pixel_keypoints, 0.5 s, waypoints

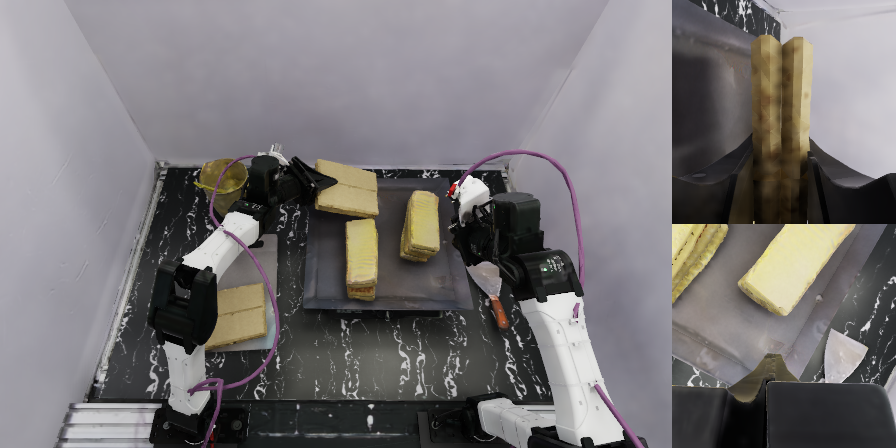R 246 33 792, -29 -25 92, 86 -48 14, 0. L -20 -100 962, 68 -41 61, 37 -52 -77, 28. Camera 985, 3 -53 -85

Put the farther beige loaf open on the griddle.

R664558497623530499631523498 L476485557509450561503463553
